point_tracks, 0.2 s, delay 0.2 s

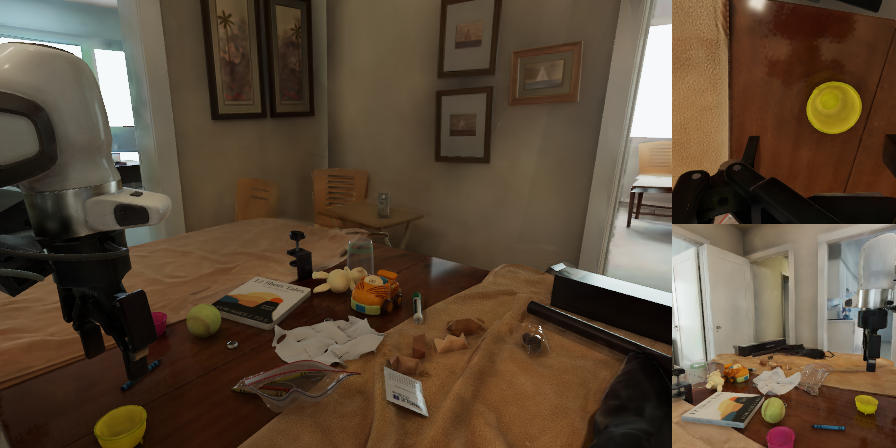R -259 169 475, 6 96 26, -84 -9 53, 89. Camera 415, -1 -96 -26
0: (94.5, 272.0, 0.444)
1: (143.9, 380.3, 0.446)
2: (92.7, 354.6, 0.504)

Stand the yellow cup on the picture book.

0: (100.3, 316.8, 0.470)
1: (141.4, 420.9, 0.474)
2: (93.4, 387.3, 0.532)
